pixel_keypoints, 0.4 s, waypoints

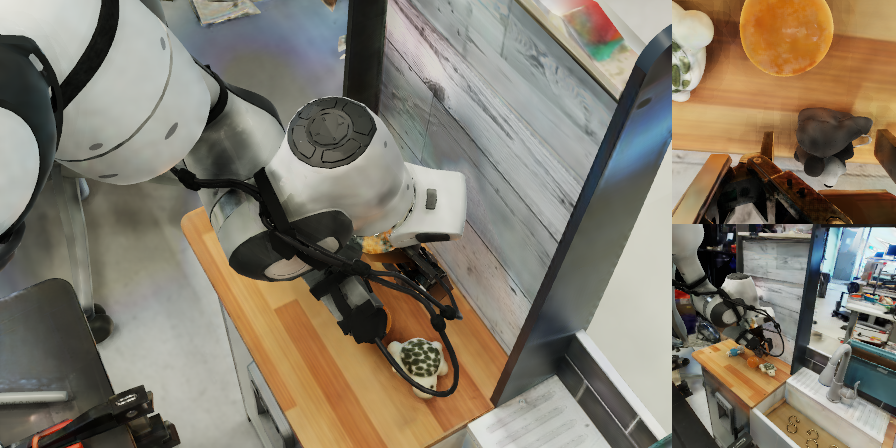R 88 50 983, 27 36 89, -61 -66 45, 75. Camera 859, 0 -56 -83

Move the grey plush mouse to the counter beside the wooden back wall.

R548498479600600480544512483
